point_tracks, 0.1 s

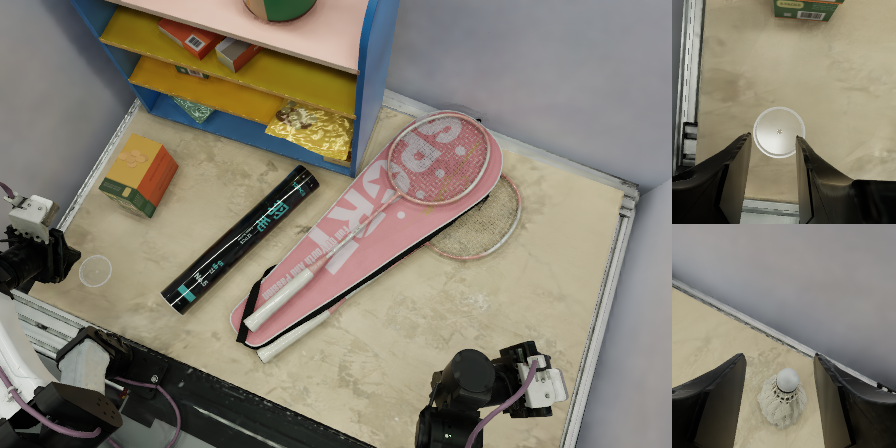R 335 239 787, 98 -8 15, 13 93 -35, 49. L -504 48 939, 21 -43 88, 96 28 -9, 32. Camera 1047, 0 -30 -95
0: (477.8, 386.8, 0.768)
1: (543.8, 354.3, 0.799)
2: (556.2, 400.0, 0.775)
10: (17.1, 283.9, 0.834)
11: (78.9, 253.3, 0.937)
12: (53.8, 245.6, 0.941)

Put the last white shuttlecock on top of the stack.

0: (477.2, 384.6, 0.768)
1: (542.6, 351.1, 0.800)
2: (555.5, 397.1, 0.775)
10: (17.1, 283.8, 0.834)
11: (79.0, 253.3, 0.937)
12: (53.7, 245.5, 0.941)
